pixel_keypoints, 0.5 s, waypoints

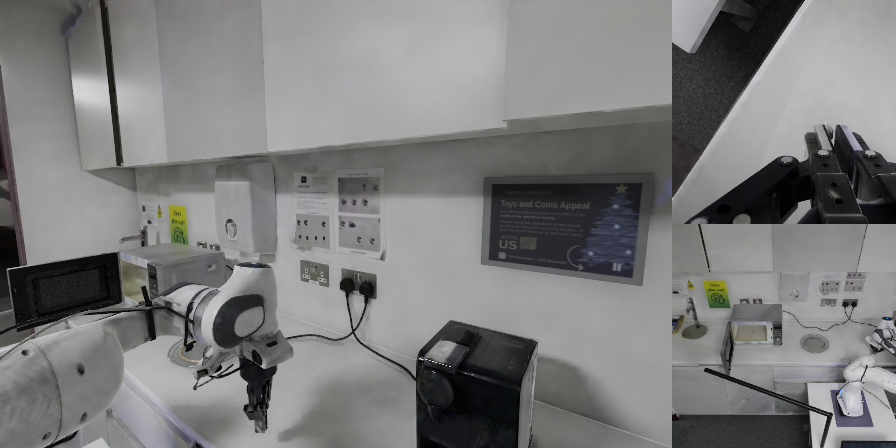R -156 417 691, 1 99 12, 6 -12 99, 10. Camera 554, -1 -99 -13

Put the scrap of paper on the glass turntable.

R412698573415777581417768566
